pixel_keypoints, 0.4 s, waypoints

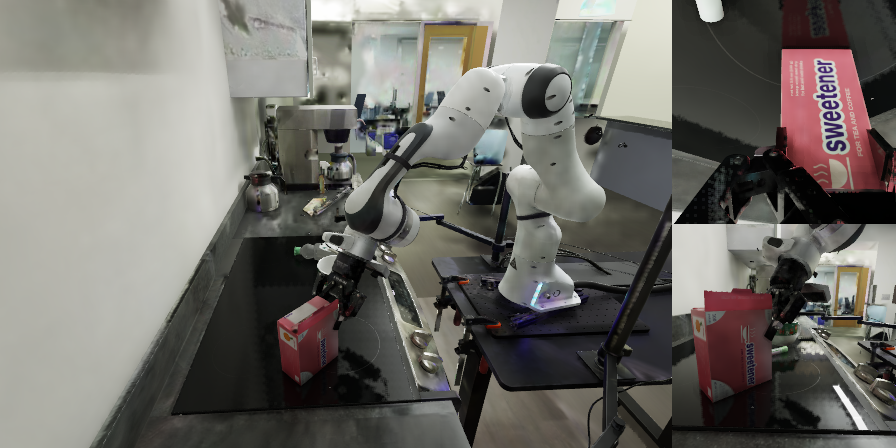R -24 231 806, -40 92 -5, 73 29 -62, 62. Camera 649, 0 -91 -42

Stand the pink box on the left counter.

R506561447478626433491639461
